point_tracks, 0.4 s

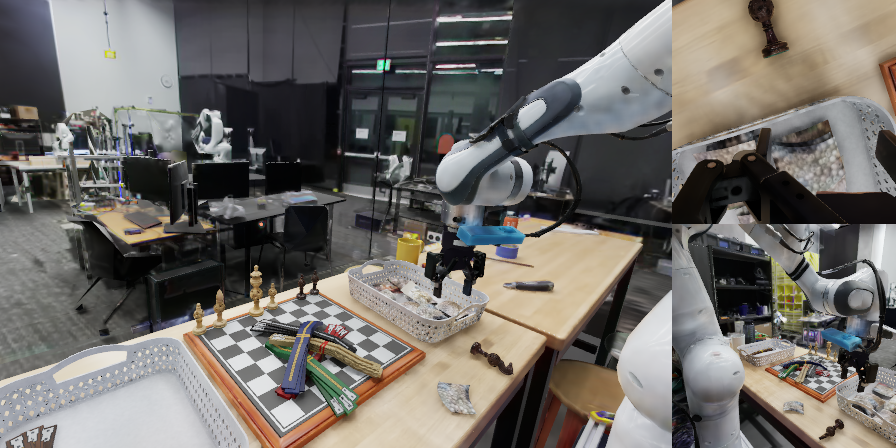R 266 163 743, -5 99 15, -95 0 -31, 74. Camera 443, 6 -97 -24
0: (458.0, 243.8, 0.725)
1: (469.2, 293.8, 0.758)
2: (434.8, 296.5, 0.729)

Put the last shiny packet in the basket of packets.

0: (463.3, 273.7, 0.595)
1: (484.2, 339.5, 0.599)
2: (432.2, 334.4, 0.611)
